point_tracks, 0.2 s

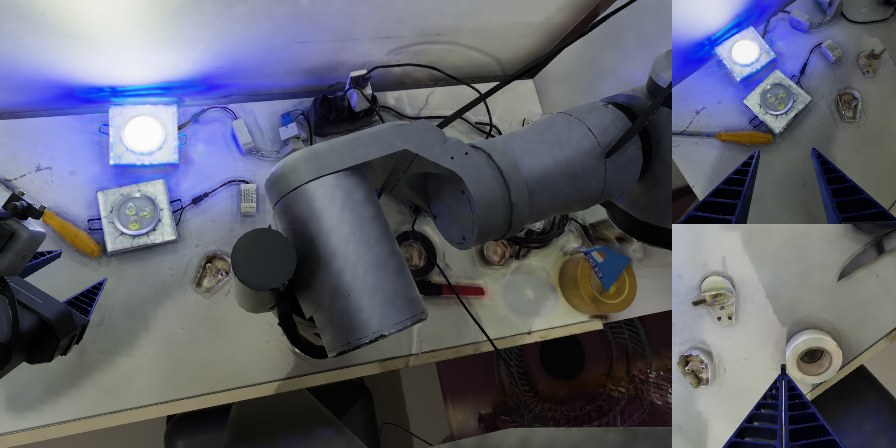R -50 102 559, -16 26 95, 82 58 -2, 4. L -269 47 493, 19 -33 92, 85 53 2, 54. Camera 623, 17 -23 -96
0: (303.5, 300.0, 0.445)
1: (285.7, 304.9, 0.559)
2: (302.0, 316.6, 0.559)
10: (-25.9, 332.0, 0.382)
11: (107.6, 288.3, 0.493)
12: (46.7, 250.5, 0.492)

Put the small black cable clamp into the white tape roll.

0: (314.8, 306.6, 0.449)
1: (296.1, 312.5, 0.563)
2: (309.8, 322.3, 0.563)
10: (-25.7, 332.1, 0.382)
11: (107.8, 288.5, 0.494)
12: (46.6, 250.6, 0.492)
